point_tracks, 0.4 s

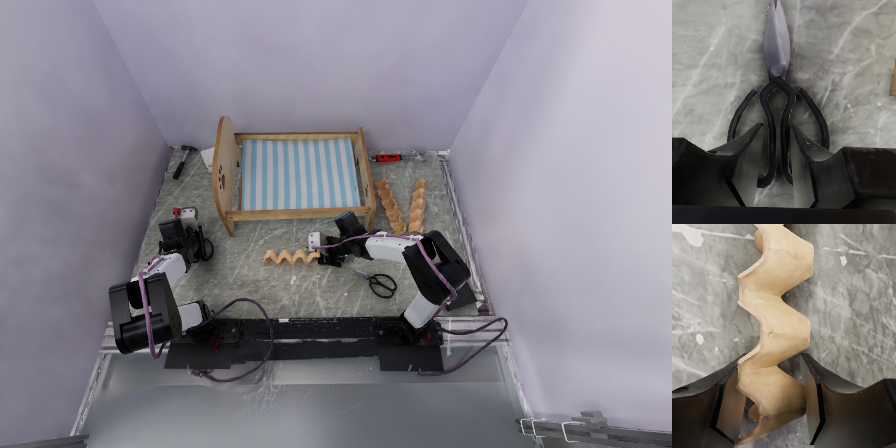R -44 110 1039, -76 28 59, -8 -94 34, 42. L -457 76 1034, -16 -23 96, 98 -12 14, 24. Camera 974, 6 -51 -86
0: (350.8, 248.5, 0.968)
1: (323.4, 266.0, 1.028)
2: (322.1, 247.9, 1.049)
10: (188.2, 258.8, 0.918)
11: (205.5, 245.9, 1.037)
12: (191.9, 247.7, 1.031)

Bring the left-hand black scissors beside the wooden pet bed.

0: (350.7, 248.5, 0.968)
1: (323.3, 265.5, 1.029)
2: (322.1, 248.2, 1.049)
10: (188.2, 258.2, 0.917)
11: (202.4, 245.8, 1.034)
12: (195.0, 246.7, 1.031)
